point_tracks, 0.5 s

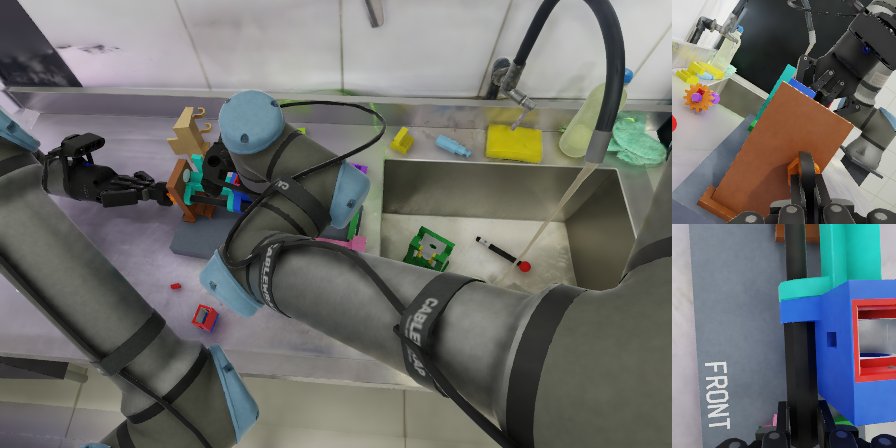R -112 -25 786, -6 30 95, 20 -93 30, 21. L -339 -59 821, 98 15 -13, -18 45 -88, 8. Camera 1020, -4 -48 -88
0: (269.3, 185.6, 0.671)
1: (272.6, 220.6, 0.779)
2: (277.9, 200.4, 0.792)
10: (104.0, 184.9, 0.836)
11: (156.6, 196.4, 0.809)
12: (164.5, 190.8, 0.834)

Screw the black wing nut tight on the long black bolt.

0: (269.5, 185.7, 0.671)
1: (274.1, 215.5, 0.783)
2: (276.7, 205.5, 0.789)
10: (104.7, 184.8, 0.836)
11: (160.2, 198.5, 0.820)
12: (162.1, 188.4, 0.821)
